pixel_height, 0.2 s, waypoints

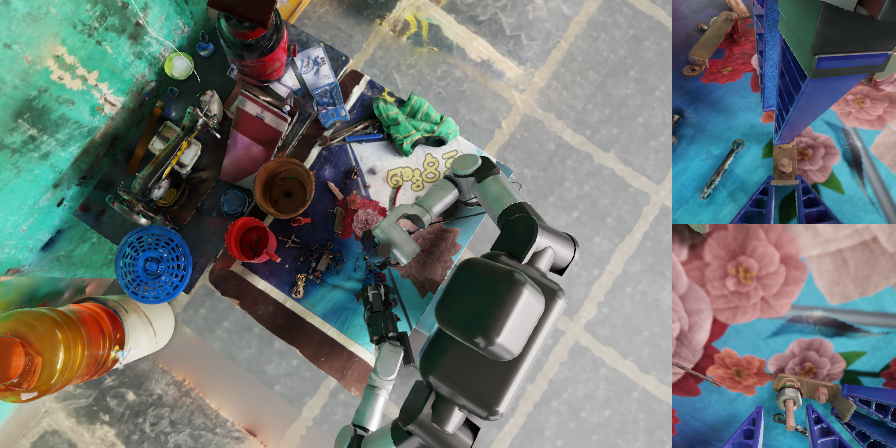R 94 1474 73, -13 99 -6, 44 1 -90, 27. L 104 1490 32, -15 37 91, 99 0 16, 15. Camera 1501, 0 99 12, 100 0 0

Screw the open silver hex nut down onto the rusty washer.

R368255047500499500501 L370269010500499500485
